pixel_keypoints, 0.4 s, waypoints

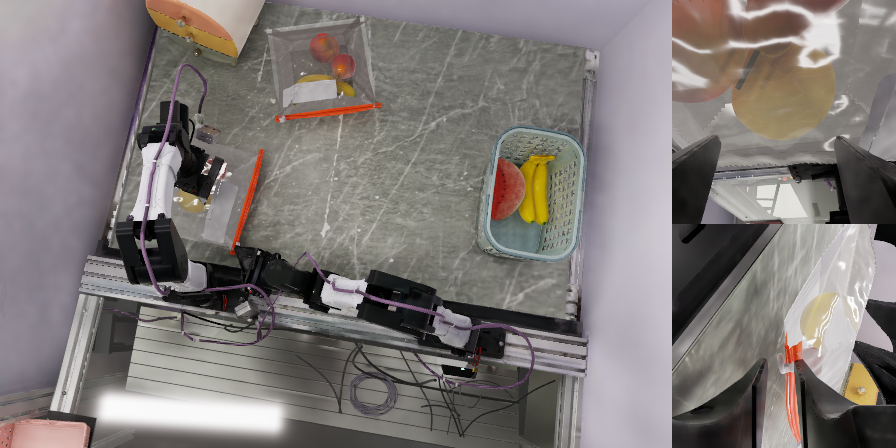R -223 70 1339, -88 -15 46, -39 -33 -86, 21. L -342 -75 1321, -1 23 97, 94 34 -7, 83. Camera 1371, 0 -20 -98

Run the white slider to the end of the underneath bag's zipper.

R450554501412542499405536503 L341426510379454510335434510
